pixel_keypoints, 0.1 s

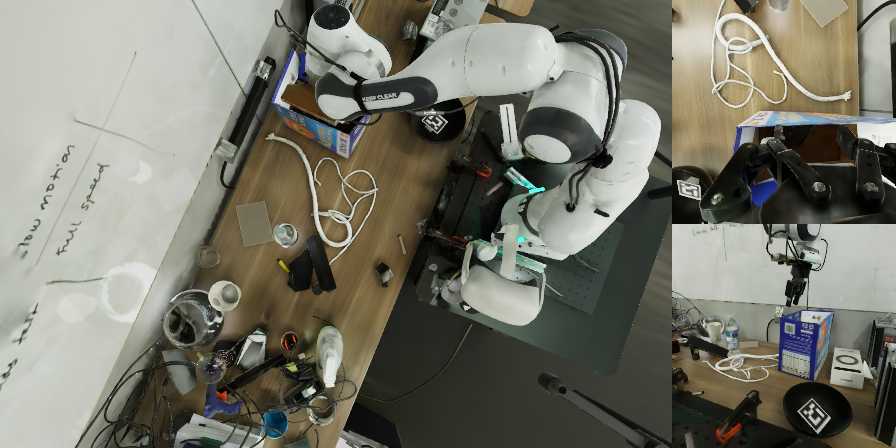R -46 -286 1160, -11 31 94, -90 -44 4, 66. Camera 1407, 0 -8 -100

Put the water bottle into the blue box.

R477348495489397495458370496
